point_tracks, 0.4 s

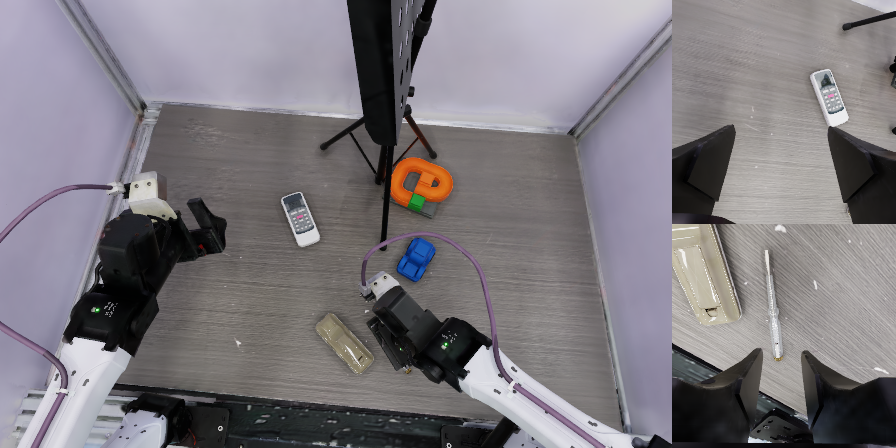R 121 229 790, -20 11 97, 82 -52 23, 37. L -248 0 734, 9 -61 79, 97 -13 -22, 87. Camera 892, 1 -40 -92
0: (424.8, 355.9, 0.674)
1: (387.4, 351.9, 0.784)
2: (410.6, 334.5, 0.797)
10: (169.6, 271.0, 0.639)
11: (224.4, 220.0, 0.722)
12: (170.7, 228.0, 0.745)

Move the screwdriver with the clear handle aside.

0: (419.6, 356.5, 0.682)
1: (383.6, 354.9, 0.791)
2: (405.3, 336.3, 0.805)
10: (169.6, 271.0, 0.639)
11: (224.4, 219.9, 0.722)
12: (170.7, 228.0, 0.745)
